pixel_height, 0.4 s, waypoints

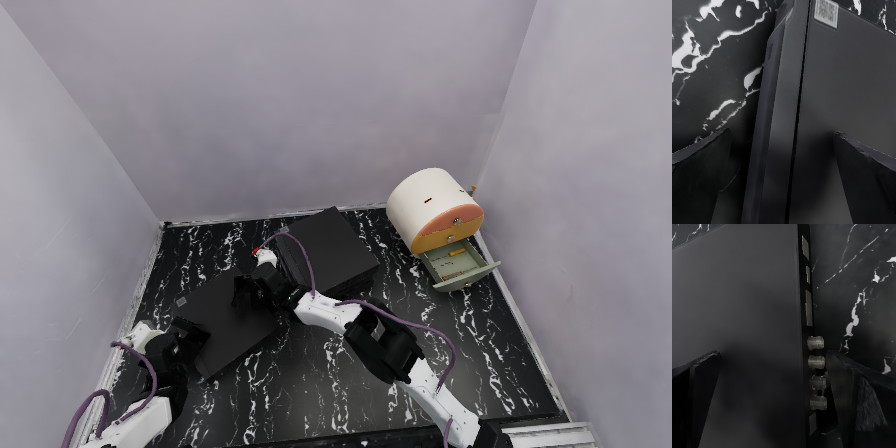R -278 826 440, -71 50 49, 71 48 52, 85. L -422 831 321, -43 49 76, 63 -44 64, 85. Camera 873, -2 76 65, 100 3 0

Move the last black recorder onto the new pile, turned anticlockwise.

R249297046500500499499 L190337045503503499499
